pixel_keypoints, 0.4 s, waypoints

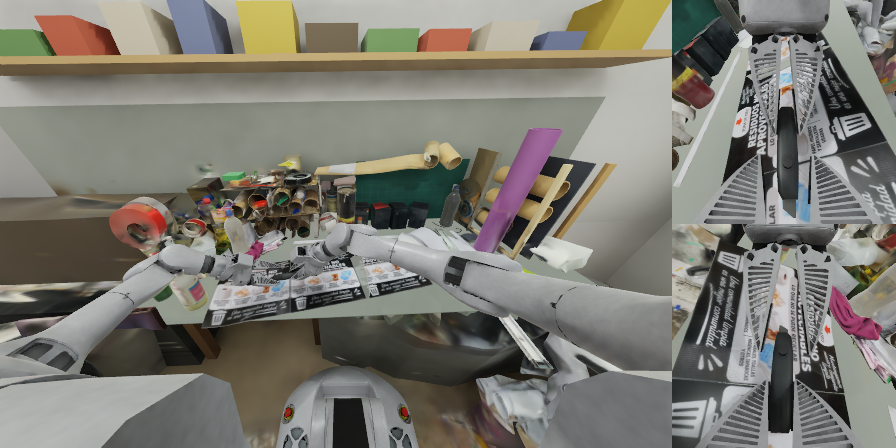R -175 205 768, -63 51 59, -18 -83 52, 24. L -237 207 758, 67 32 67, 13 84 -53, 52. Base. Camera 651, -2 -86 -51

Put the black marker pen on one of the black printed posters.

R473558500458579508457571492 L416572510444594504445564513 B500500500
